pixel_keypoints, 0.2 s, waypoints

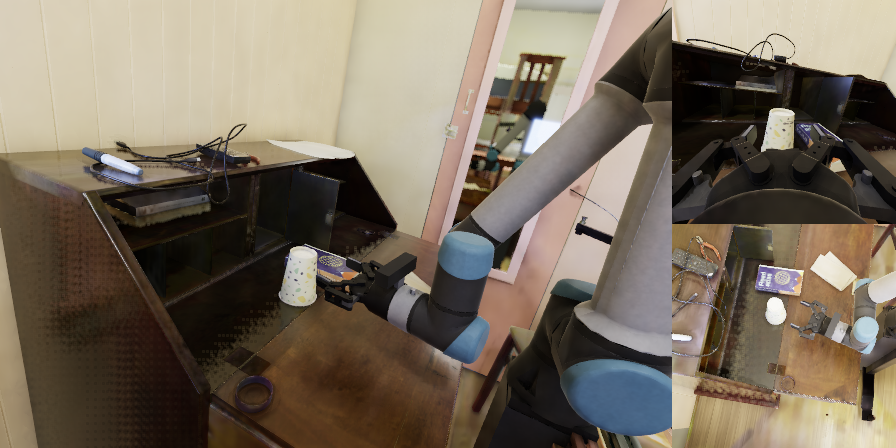R -2 96 705, -74 -29 61, 67 -29 68, 85. Camera 433, 16 -93 -33

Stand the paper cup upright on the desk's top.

R546615500480593495516565504
